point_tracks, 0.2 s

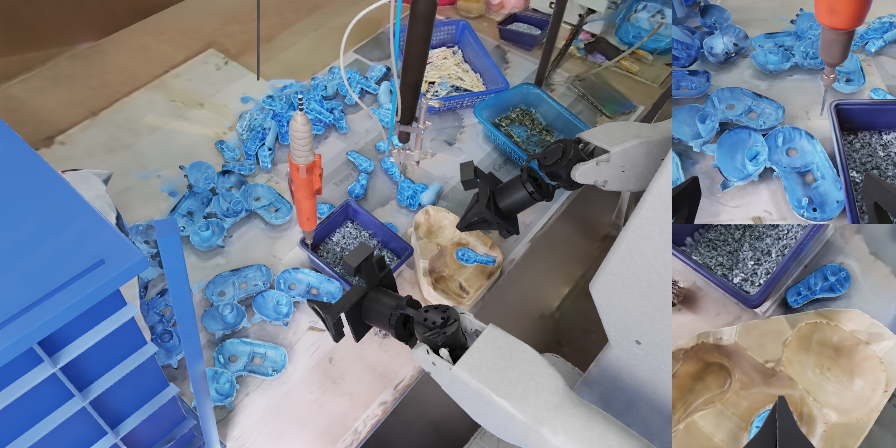R 227 4 1057, -65 46 61, 10 -74 66, 0. L -5 97 935, -69 -25 68, 67 -57 47, 89. Camera 927, 0 -63 -78
0: (519.8, 193.2, 0.984)
1: (463.8, 230.6, 1.050)
2: (463.3, 222.2, 1.063)
10: (389.8, 312.4, 0.853)
11: (355.5, 264.9, 0.961)
12: (308.6, 308.0, 0.909)

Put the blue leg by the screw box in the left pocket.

0: (504.2, 167.7, 1.015)
1: (454.8, 212.2, 1.075)
2: (451.3, 203.7, 1.087)
10: (390.4, 313.5, 0.854)
11: (356.1, 266.0, 0.962)
12: (309.3, 309.1, 0.910)
